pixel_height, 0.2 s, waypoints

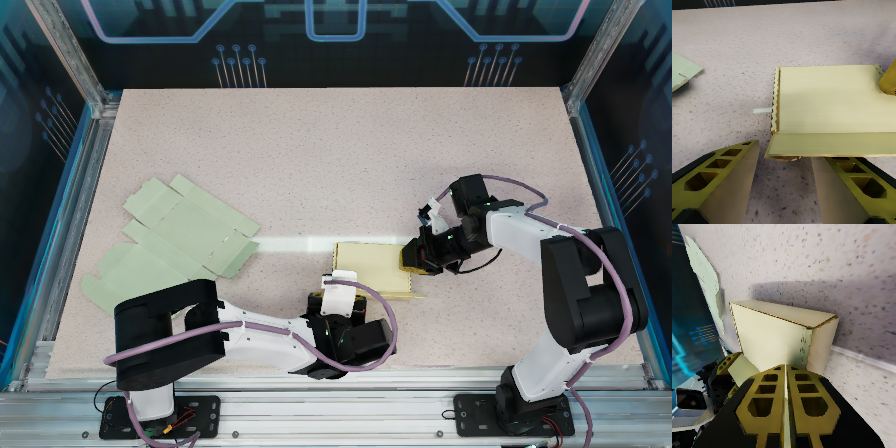R 134 898 433, -70 71 -1, 71 70 -1, 0. L 6 907 367, 5 58 81, 100 2 -8, 50. Camera 951, 0 86 50, 100 0 0

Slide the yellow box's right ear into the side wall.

R404265052500500500501 L338298046500500499501
